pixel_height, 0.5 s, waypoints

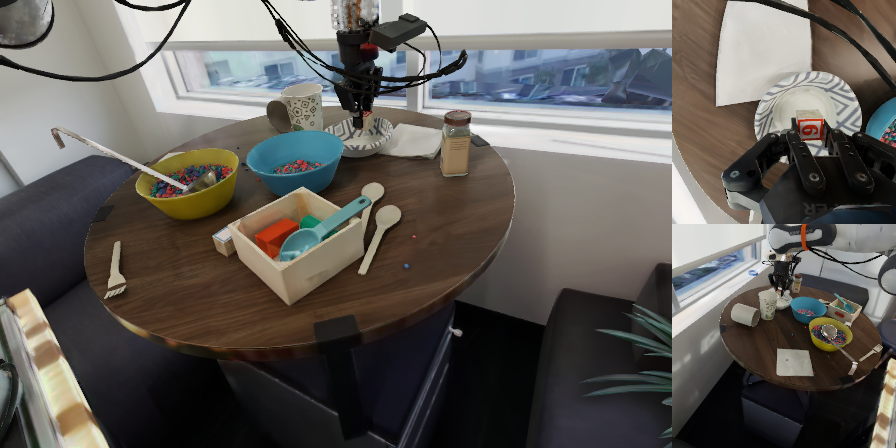R 21 291 734, -1 100 -1, -58 -2 -81, 30. Camera 354, -7 60 80, 99 11 0

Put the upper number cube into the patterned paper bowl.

R363134035501500498470
